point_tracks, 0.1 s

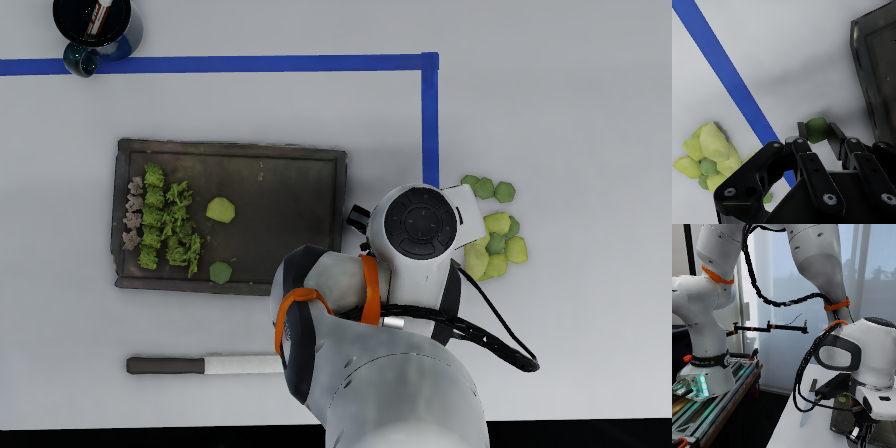R 76 23 1075, -1 7 100, -89 -46 2, 29. Camera 1117, 0 -7 -100
0: (400.2, 236.1, 0.956)
1: (408.0, 249.0, 1.075)
2: (375.8, 232.5, 1.076)

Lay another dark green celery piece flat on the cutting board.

0: (369.0, 247.2, 0.941)
1: (371.9, 253.5, 1.060)
2: (358.2, 247.4, 1.061)
